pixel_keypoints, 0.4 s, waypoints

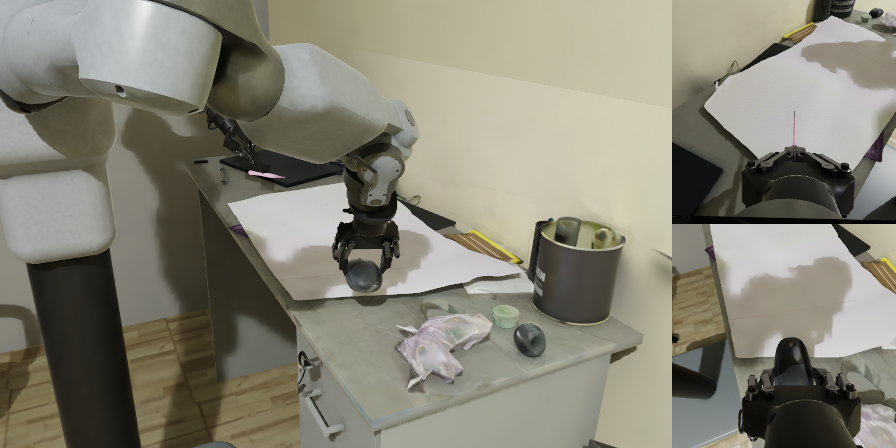R 45 78 969, -3 62 79, 100 -3 6, 59. L -187 -136 1493, 59 80 1, -43 33 -84, 3. Camera 516, -1 -93 -37

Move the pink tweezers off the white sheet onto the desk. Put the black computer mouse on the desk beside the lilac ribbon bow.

R539588402511657404534651411 L384371559411423571413421566
